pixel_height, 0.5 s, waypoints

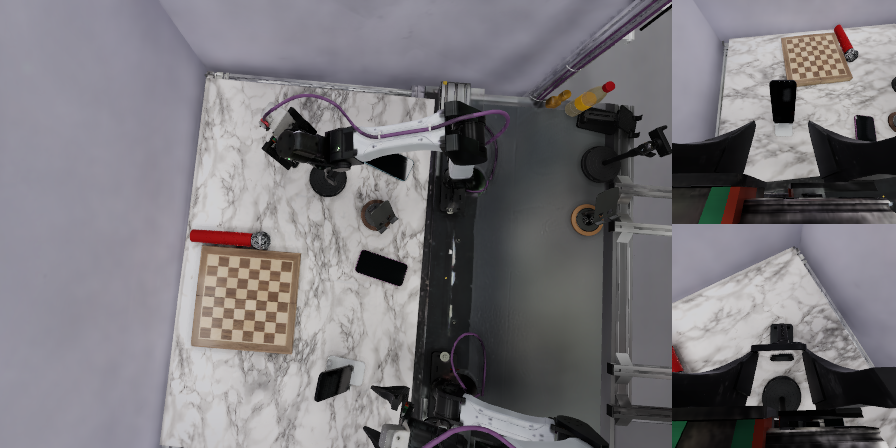R -137 898 298, -67 55 50, 56 -6 82, 71. L 79 813 -349, -91 38 17, 19 1 98, 87. Camera 1054, 0 100 8, 100 0 0

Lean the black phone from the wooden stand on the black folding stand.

R285143126500501498459 L372411241500500500499
